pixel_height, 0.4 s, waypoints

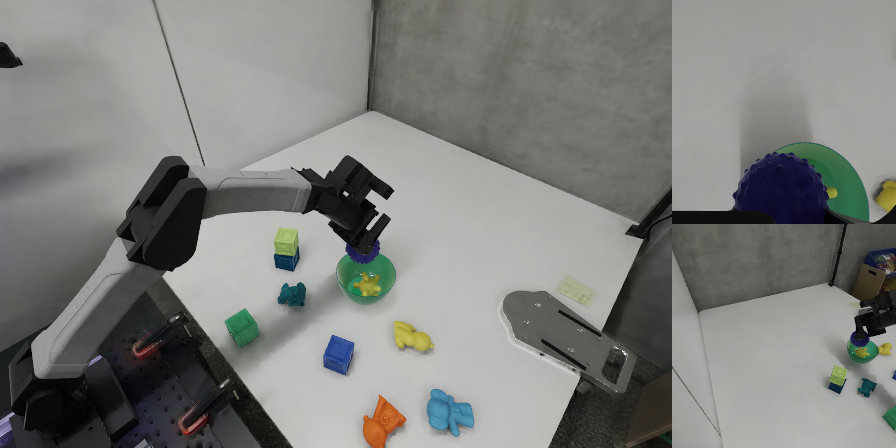R 60 579 545, 51 77 38, 61 -1 -79, 67. Camera 741, 1 69 73, 100 -1 0

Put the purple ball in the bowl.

R353255131496500505497
